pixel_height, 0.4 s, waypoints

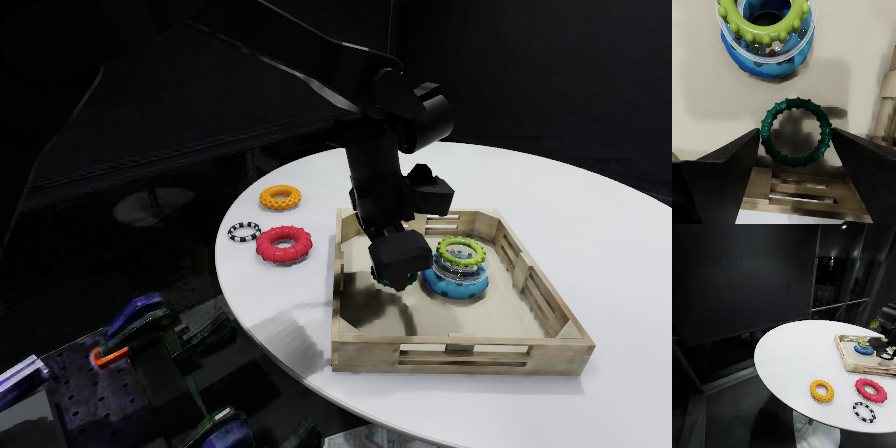R 73 307 393, 21 98 1, 12 -2 -99, 60. Camera 367, 0 52 85, 100 1 0

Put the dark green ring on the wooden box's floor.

R391281037500500500490
